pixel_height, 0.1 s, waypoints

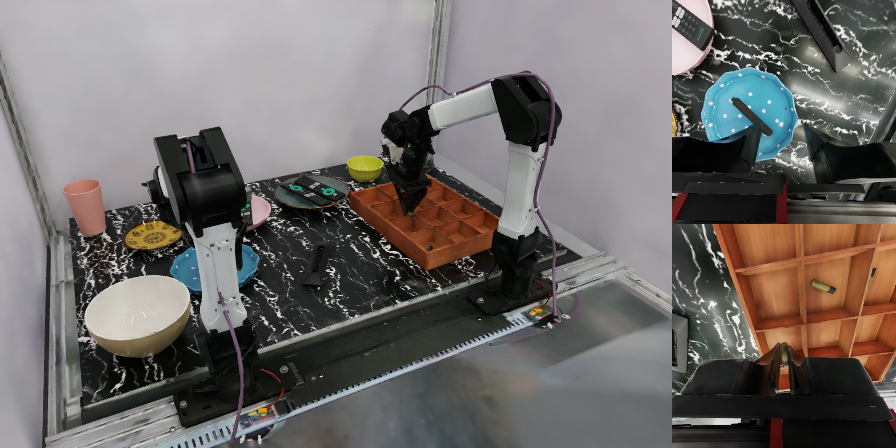R 177 623 1139, -12 94 32, 93 -1 38, 9. L -230 623 923, 49 71 52, 74 -2 -67, 65. Camera 705, 0 51 86, 100 0 0

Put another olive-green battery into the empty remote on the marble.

R389199122507508502491 L229257082500500500501
